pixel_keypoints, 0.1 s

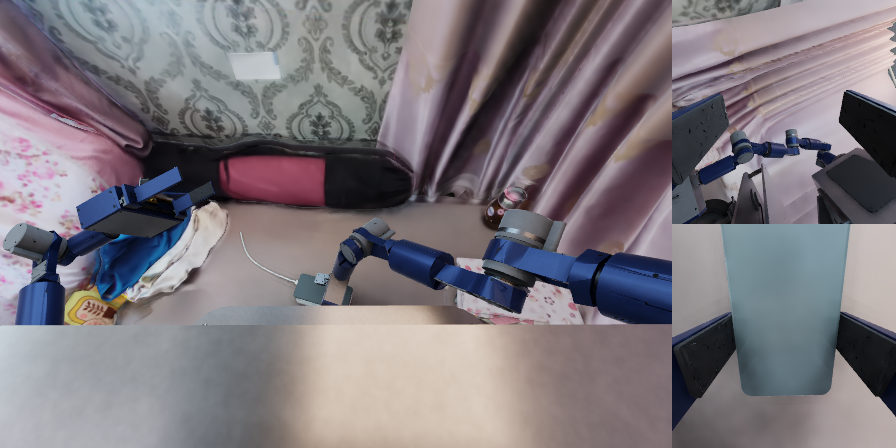R -11 195 891, -13 47 87, 29 -83 49, 73. L -264 -73 588, 89 -43 -15, -22 -13 -97, 86. Base. Camera 901, -1 -50 -86

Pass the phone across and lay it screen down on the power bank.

R502584501491630498502578504 L306483500336428495376450504 B500500500
